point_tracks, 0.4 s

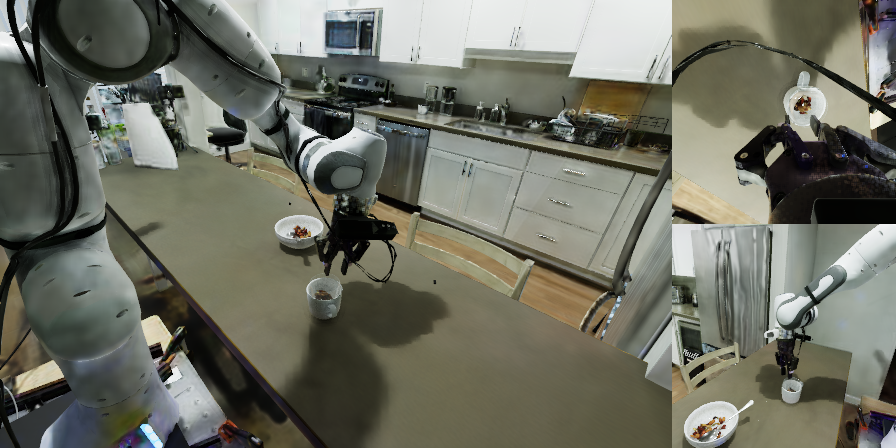R -1 115 817, -20 88 43, -93 -3 -37, 40. Camera 617, 2 -87 -49
0: (345.8, 228.0, 0.765)
1: (346.7, 269.7, 0.828)
2: (324.2, 270.3, 0.806)

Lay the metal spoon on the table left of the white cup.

0: (328.7, 205.9, 0.815)
1: (335.1, 249.5, 0.864)
2: (313.0, 250.3, 0.844)
